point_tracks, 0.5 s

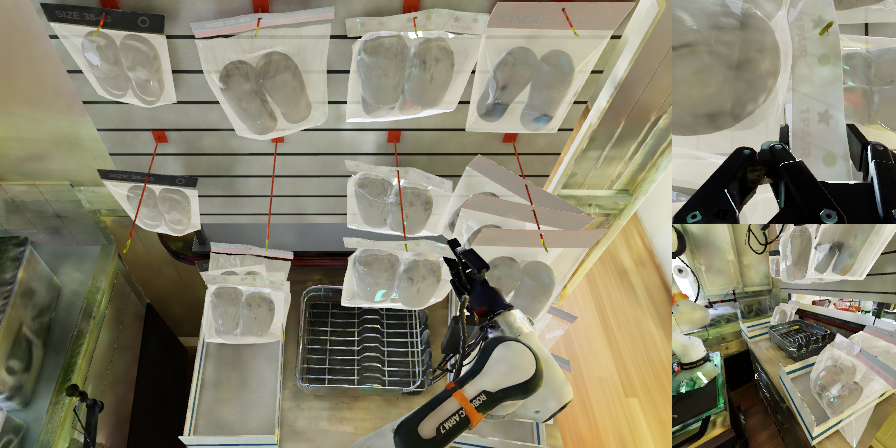R 231 55 1012, -40 -74 54, 0 -59 -80, 46. Camera 1504, 0 -59 -80
0: (484.3, 300.1, 0.946)
1: (447.9, 260.1, 1.039)
2: (454.1, 241.9, 0.985)

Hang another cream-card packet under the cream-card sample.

0: (462.4, 269.9, 0.986)
1: (441.9, 225.6, 1.067)
2: (444.1, 218.0, 1.045)
